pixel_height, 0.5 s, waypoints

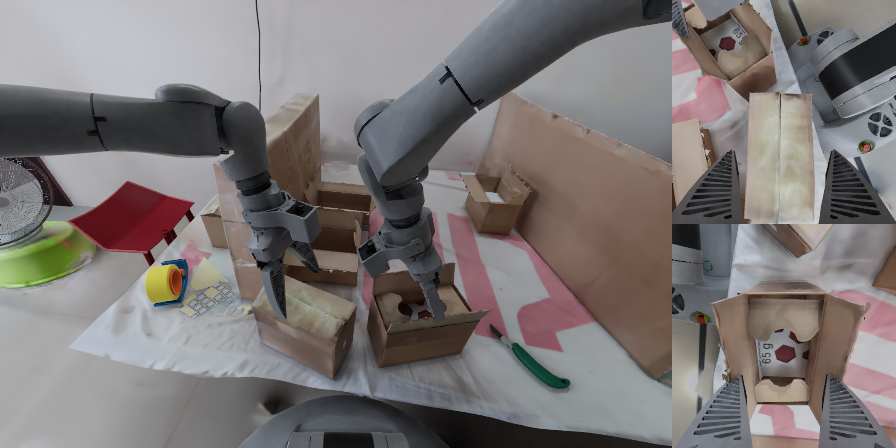R 199 483 370, 37 93 7, -19 0 98, 106. L -73 460 364, 23 97 -11, -44 0 -90, 119. Base. Camera 669, 0 62 79, 100 -1 0

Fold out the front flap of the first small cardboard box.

R421292172501500500514 L300290209500499500500 B500500500
